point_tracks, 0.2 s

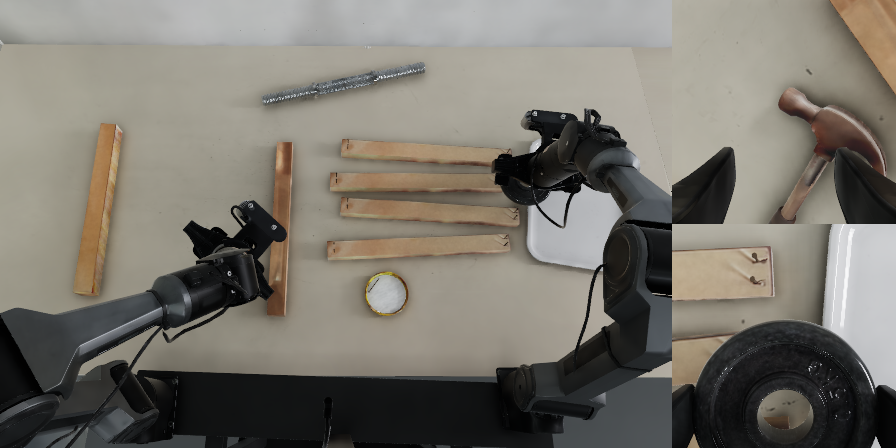R 351 -80 862, 2 14 99, 99 11 -4, 95. L -180 53 787, -25 -4 97, 71 67 21, 56. Camera 851, 0 -34 -94
0: (555.5, 162.8, 0.743)
1: (495.3, 176.9, 0.864)
2: (558.3, 183.8, 0.860)
10: (231.3, 264.5, 0.671)
11: (246.2, 270.1, 0.795)
12: (211.7, 240.6, 0.779)

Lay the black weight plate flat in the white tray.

0: (583.6, 163.2, 0.733)
1: (526.5, 172.2, 0.856)
2: (579.1, 183.3, 0.848)
10: (237.8, 255.3, 0.670)
11: (258.3, 262.2, 0.794)
12: (220.8, 236.7, 0.782)
